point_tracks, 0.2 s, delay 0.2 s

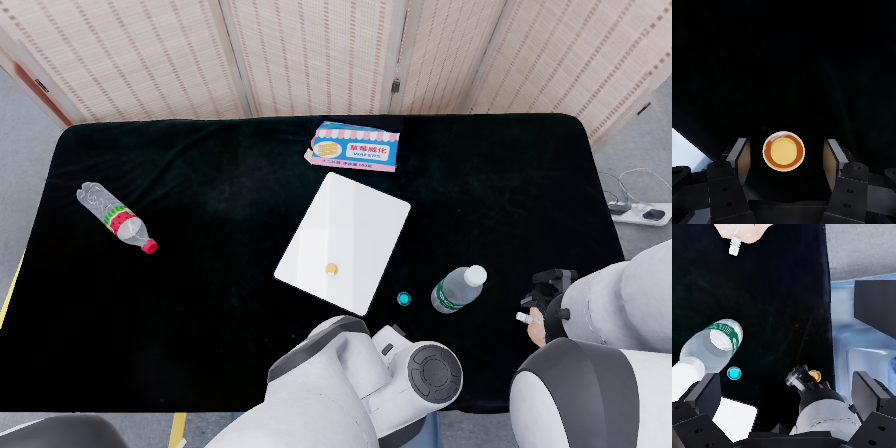R 260 151 519, 1 38 93, -10 92 -38, 85. L 124 312 782, 1 40 92, 72 -64 27, 50. Camera 863, -1 -39 -92
0: (585.5, 326.0, 0.408)
1: (529.4, 299.0, 0.539)
2: (536.7, 381.1, 0.499)
10: (408.1, 378.9, 0.672)
11: (410.2, 368.0, 0.791)
12: (386.4, 394.4, 0.772)

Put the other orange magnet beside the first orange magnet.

10: (408.2, 379.3, 0.671)
11: (407.4, 371.7, 0.789)
12: (389.6, 391.3, 0.774)
